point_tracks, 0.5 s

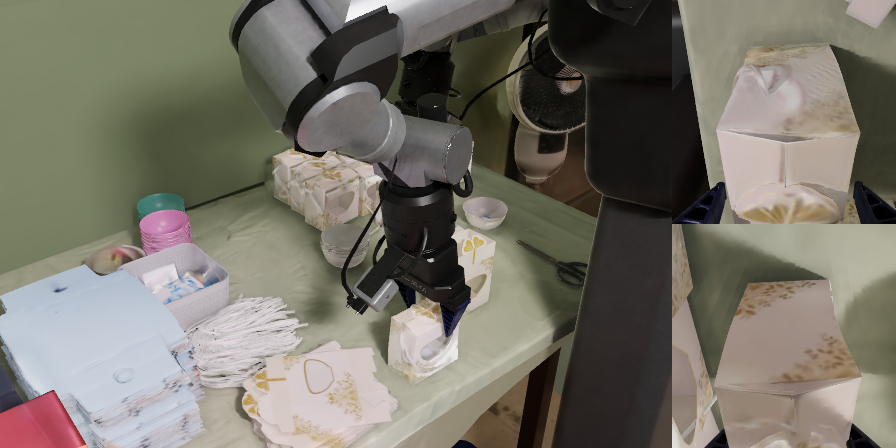R 121 -69 1357, -14 90 41, 63 40 -67, 52. L 127 130 1022, 11 81 58, -64 -39 66, 67. Camera 707, 0 -86 -51
0: (414.2, 122.5, 1.309)
1: (389.0, 178.8, 1.381)
2: (416.3, 193.2, 1.333)
10: (425.6, 249.8, 0.952)
11: (406.7, 304.5, 1.050)
12: (452.6, 334.5, 0.993)

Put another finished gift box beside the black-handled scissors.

0: (414.1, 122.0, 1.309)
1: (390.5, 179.2, 1.378)
2: (414.1, 191.7, 1.336)
10: (425.5, 249.7, 0.952)
11: (406.4, 304.3, 1.051)
12: (452.8, 334.7, 0.992)
